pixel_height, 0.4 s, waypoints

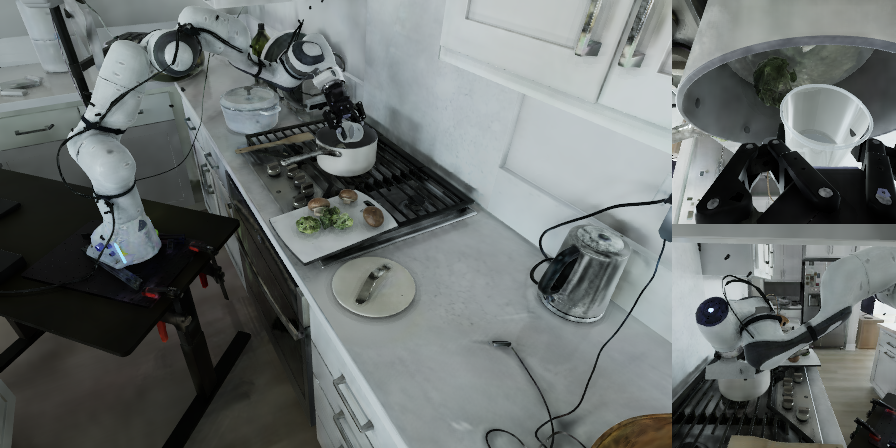R 56 591 1252, 38 69 -62, 86 -1 52, 61. Camera 744, 0 61 80, 100 0 0

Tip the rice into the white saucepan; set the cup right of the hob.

R353138144490499495499
